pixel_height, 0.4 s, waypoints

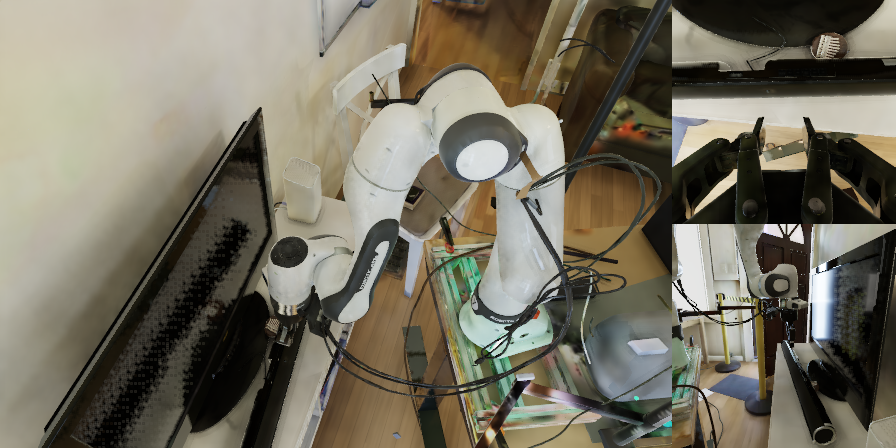R -111 1025 468, -7 100 -1, 23 2 97, 40. Camera 1223, 0 79 62, 100 0 0

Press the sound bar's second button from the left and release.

R327318280502497499544
